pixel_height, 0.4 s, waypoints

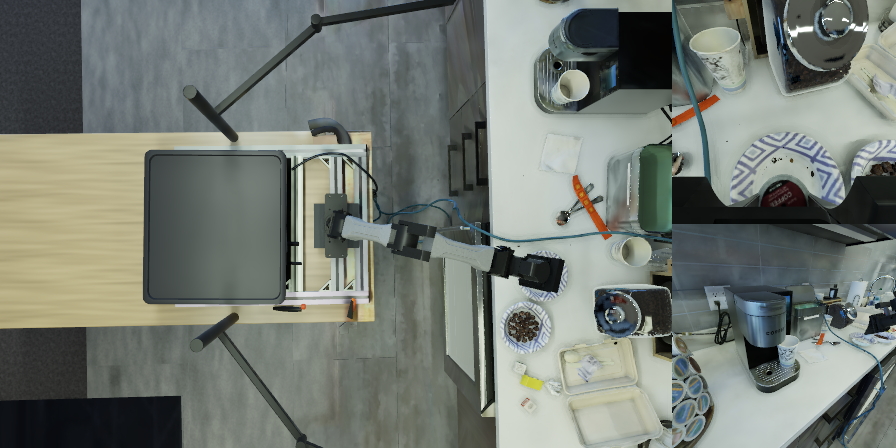R 599 1913 -91, 79 59 -18, -23 0 -97, 43. Camera 1995, 0 100 3, 100 0 0

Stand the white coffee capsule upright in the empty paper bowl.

R543276087498501493496
